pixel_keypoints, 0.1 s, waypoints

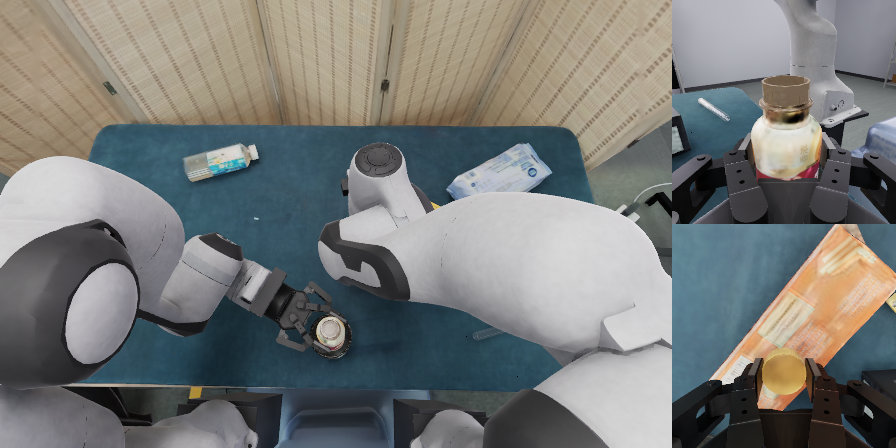R 73 35 827, 4 40 92, 98 -19 4, 36. L -9 217 725, 87 50 -4, -48 81 -34, 53. Camera 867, -2 -39 -92

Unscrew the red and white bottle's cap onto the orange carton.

R536494519527525517536523516 L444616501490674510499651492
